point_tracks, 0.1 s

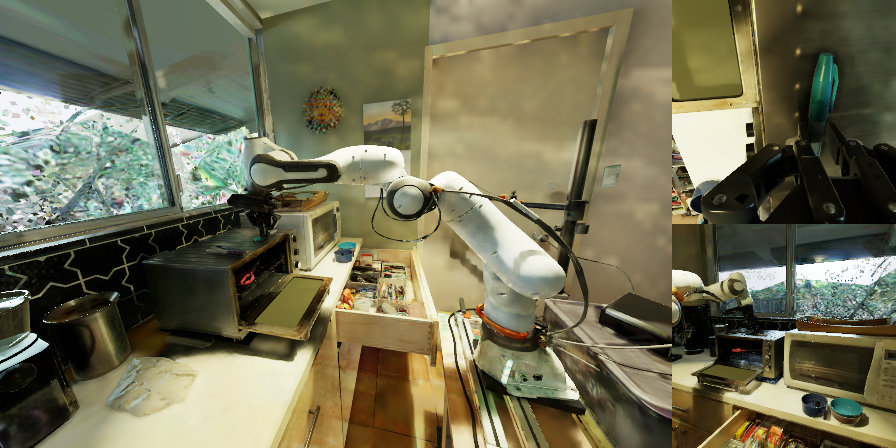R -272 37 822, -6 88 46, -96 -17 21, 23. Camera 480, -5 -97 -23
0: (262.1, 204.8, 0.766)
1: (270.2, 234.8, 0.817)
2: (260.3, 232.7, 0.826)

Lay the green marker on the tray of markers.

0: (262.2, 205.6, 0.770)
1: (270.2, 235.3, 0.821)
2: (260.4, 233.3, 0.830)
